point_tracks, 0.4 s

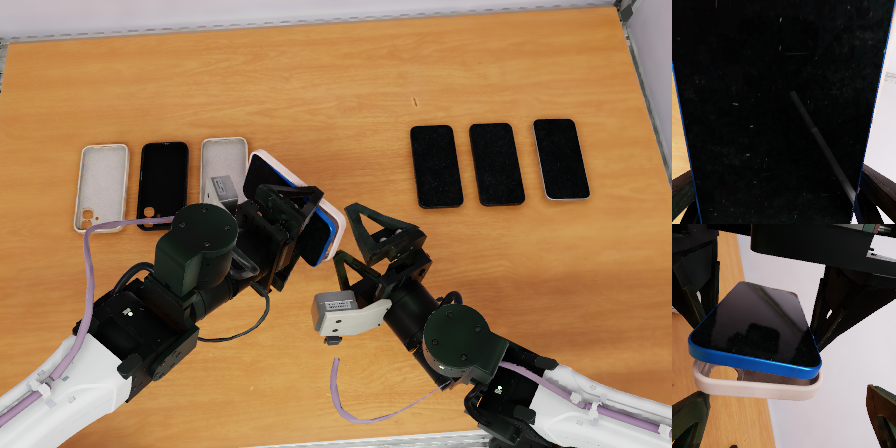R 17 18 636, -59 -71 39, 16 -58 -80, 91. L -38 -6 662, 62 -43 66, 26 -68 -69, 75. Camera 816, -1 -35 -94
0: (418.6, 320.2, 0.588)
1: (342.7, 264.5, 0.680)
2: (360.3, 210.4, 0.591)
10: (229.0, 266.9, 0.583)
11: (313.3, 190.4, 0.629)
12: (295.4, 244.9, 0.694)

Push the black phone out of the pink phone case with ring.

0: (413.0, 316.2, 0.593)
1: (341.3, 261.6, 0.688)
2: (362.3, 204.0, 0.602)
10: (235.6, 256.2, 0.589)
11: (305.9, 172.6, 0.635)
12: (294.5, 217.0, 0.695)
